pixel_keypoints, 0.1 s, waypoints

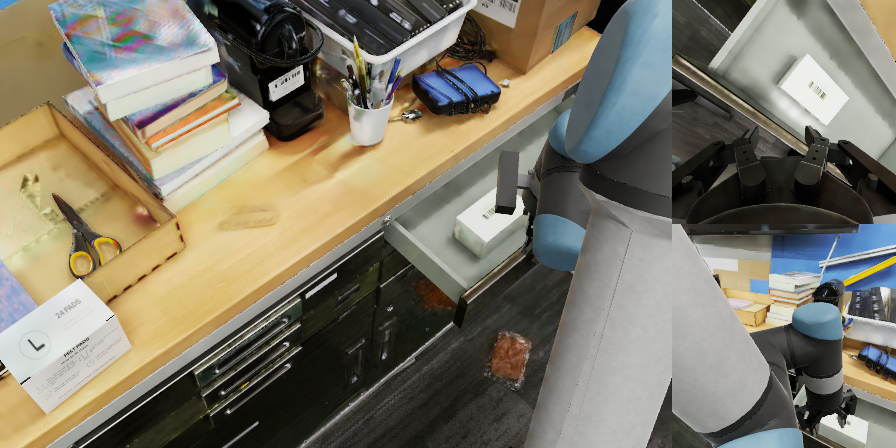R 315 9 1080, 3 42 91, 16 -90 41, 60. Camera 1176, 0 -61 -80

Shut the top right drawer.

R750475479705546484722491481
